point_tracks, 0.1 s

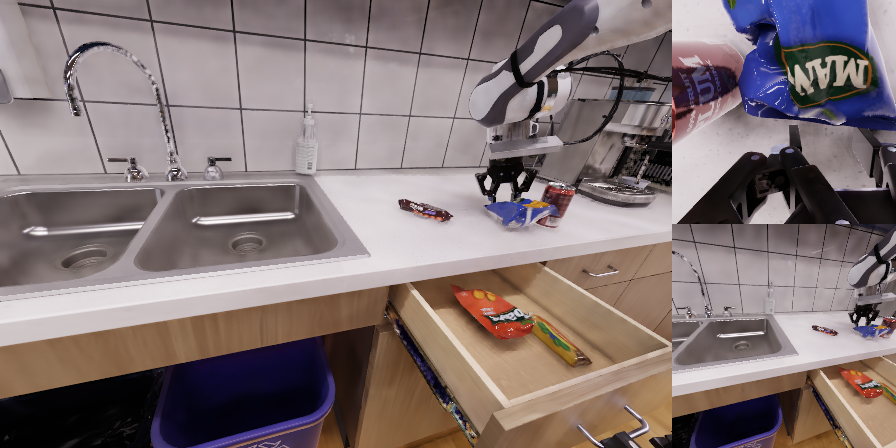R 451 -52 730, 17 92 36, -96 7 27, 43. Camera 462, 6 -89 -44
0: (505.7, 160.1, 0.686)
1: (516.4, 203.6, 0.721)
2: (490.0, 205.7, 0.739)

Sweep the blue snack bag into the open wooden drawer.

0: (512.9, 161.3, 0.643)
1: (524.4, 206.5, 0.681)
2: (496.1, 209.2, 0.699)
